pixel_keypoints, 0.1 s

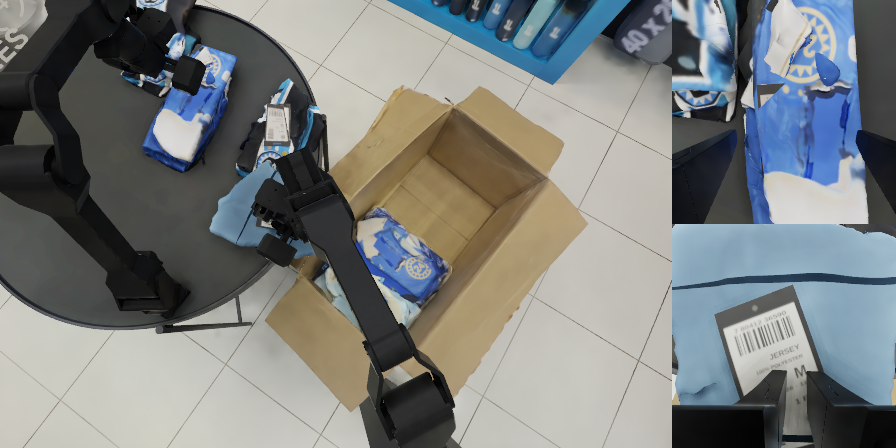R -99 -17 718, -42 -2 91, 46 -86 19, 7. L -332 -297 744, 7 0 100, 93 35 -7, 86. Camera 753, 0 -26 -97

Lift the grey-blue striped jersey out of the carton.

R429509510409514506413500504 L303243500361296500317273500
